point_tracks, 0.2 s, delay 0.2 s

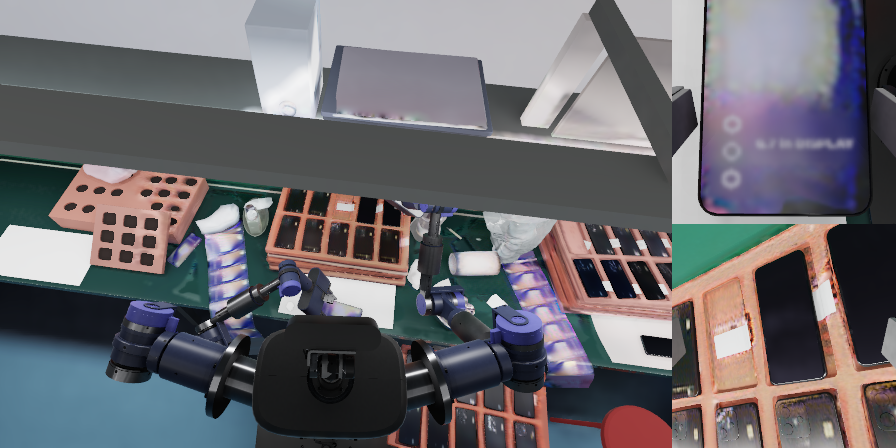R 200 -92 1384, -24 -10 96, 81 53 26, 90. L -21 318 1348, 43 58 69, -27 81 -51, 76. Camera 1371, 3 -53 -85
0: (400.5, 201.3, 1.268)
1: (376.5, 192.4, 1.370)
2: (398.4, 207.8, 1.398)
10: (315.5, 294.0, 1.265)
11: (326.8, 320.3, 1.323)
12: (334.0, 296.5, 1.373)

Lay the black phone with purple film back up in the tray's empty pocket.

0: (400.6, 201.3, 1.268)
1: (376.6, 192.4, 1.370)
2: (398.5, 207.8, 1.398)
10: (313.4, 273.8, 1.217)
11: (331.4, 300.9, 1.260)
12: (333.5, 282.2, 1.314)
